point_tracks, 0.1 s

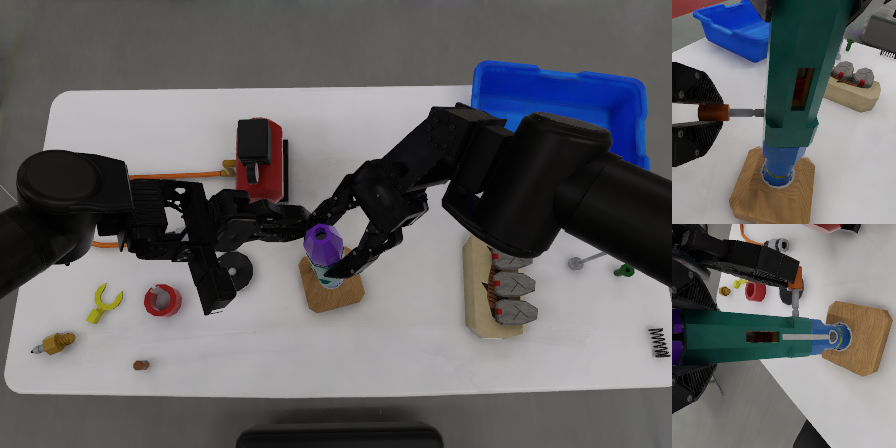R -16 40 611, -57 56 60, 53 81 -24, 46. L -50 1 726, 74 4 67, -57 55 61, 16. Camera 849, -1 -27 -96
0: (381.1, 201.3, 0.539)
1: (310.9, 234.0, 0.619)
2: (337.1, 275.2, 0.603)
10: (236.7, 221.7, 0.646)
11: (298.5, 231.0, 0.737)
12: (310.5, 218.6, 0.715)

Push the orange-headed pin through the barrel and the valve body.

0: (381.2, 201.5, 0.539)
1: (313.0, 237.4, 0.618)
2: (334.9, 271.8, 0.605)
10: (238.0, 224.2, 0.643)
11: (302.2, 230.7, 0.730)
12: (309.1, 223.7, 0.718)
